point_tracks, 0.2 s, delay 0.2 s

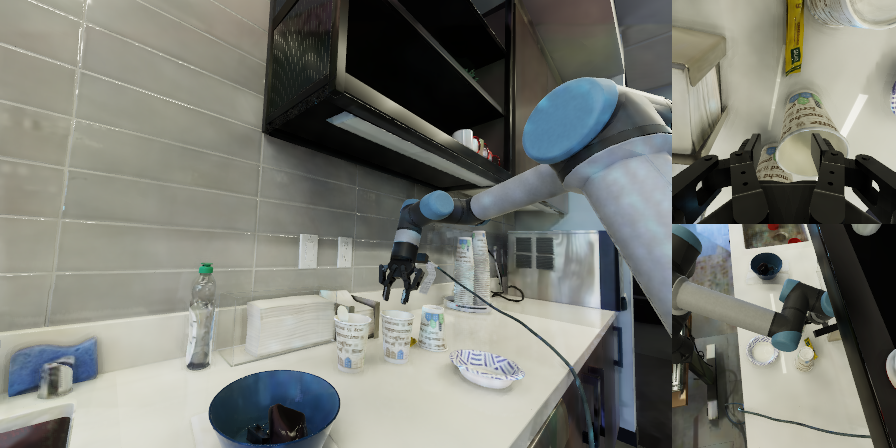R 169 206 768, -28 89 -35, 78 0 -63, 46. Camera 288, 5 -100 8
0: (403.6, 256.9, 0.810)
1: (385.1, 294.5, 0.789)
2: (406.2, 298.4, 0.747)

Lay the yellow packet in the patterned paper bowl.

0: (407.4, 275.2, 0.811)
1: (395.2, 313.9, 0.820)
2: (416.5, 318.6, 0.780)
